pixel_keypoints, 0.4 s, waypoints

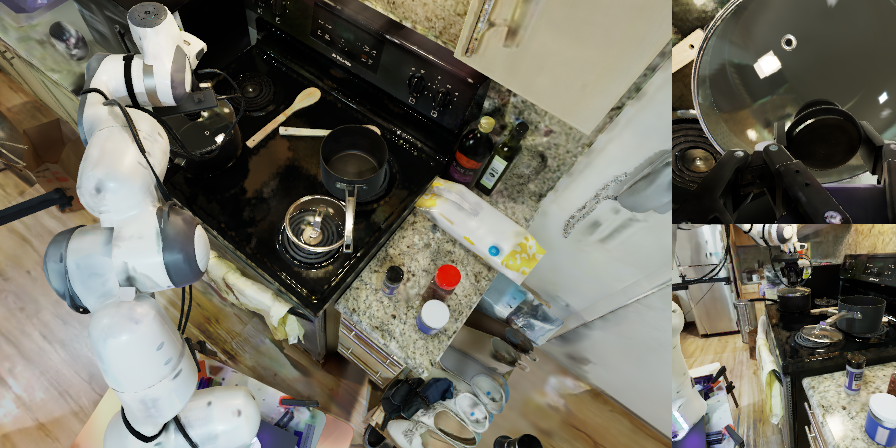R -372 -296 1111, -9 25 96, -96 23 -15, 55. Camera 1007, 1 -45 -89

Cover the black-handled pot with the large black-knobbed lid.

R346291519365327514352332520
